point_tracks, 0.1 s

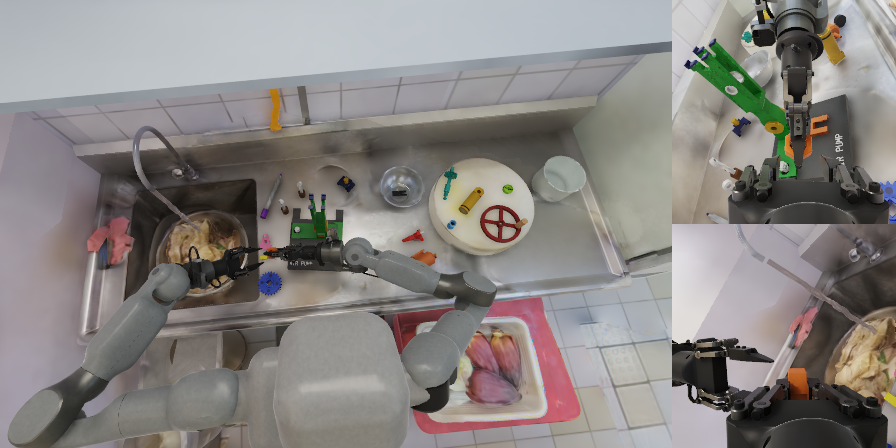R -225 95 1134, -97 2 23, 22 -20 96, 18. L -243 104 1103, 70 -18 69, 6 98 19, 47. Camera 1285, -2 -34 -94
0: (302.3, 252.6, 1.107)
1: (265.2, 254.4, 1.116)
2: (269.9, 251.2, 1.152)
10: (225.6, 266.4, 1.020)
11: (261.2, 266.3, 1.110)
12: (259.0, 246.2, 1.097)

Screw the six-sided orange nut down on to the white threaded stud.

0: (302.3, 252.6, 1.107)
1: (266.4, 253.6, 1.124)
2: (268.9, 252.0, 1.143)
10: (225.8, 266.4, 1.018)
11: (261.4, 266.3, 1.108)
12: (259.2, 246.3, 1.094)
